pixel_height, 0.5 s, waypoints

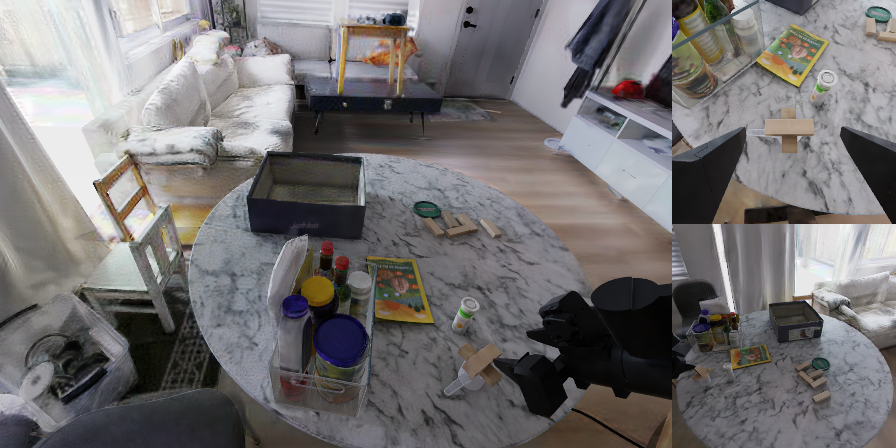R 307 441 267, -38 73 56, 83 1 56, 86. Camera 595, 4 63 78, 100 -6 0

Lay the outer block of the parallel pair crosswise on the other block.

done
